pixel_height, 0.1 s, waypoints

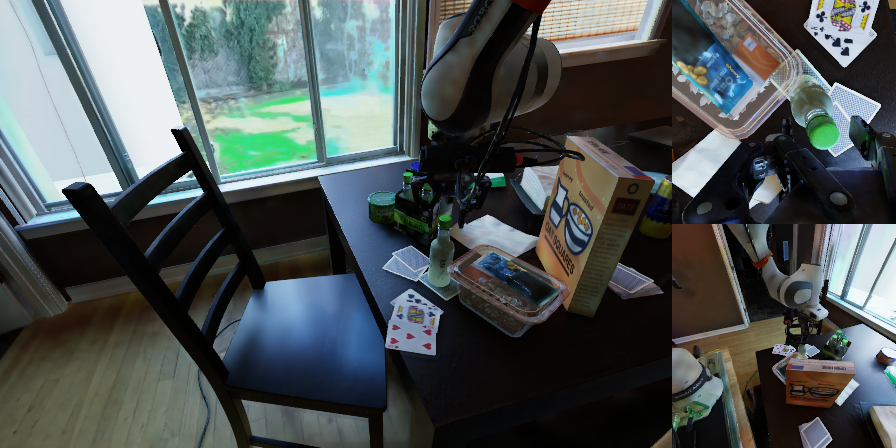R 187 358 544, 1 100 -1, -98 1 18, 53. Camera 514, -4 53 84, 100 8 0

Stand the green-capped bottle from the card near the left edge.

R445222155500499500501
